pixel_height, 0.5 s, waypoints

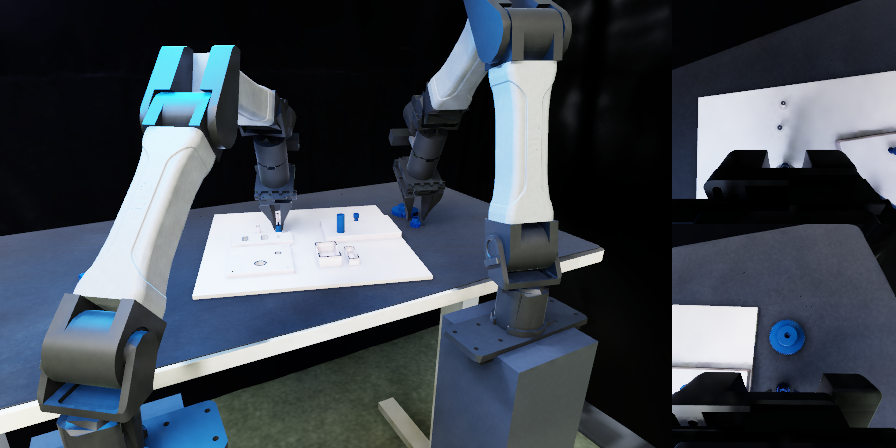R 170 317 902, -9 87 49, 98 0 18, 31. L -121 319 857, -1 87 50, 100 0 2, 10. Camera 344, 0 35 94, 100 1 0

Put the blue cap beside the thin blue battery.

R416207047500500500499 L277213050500500499490
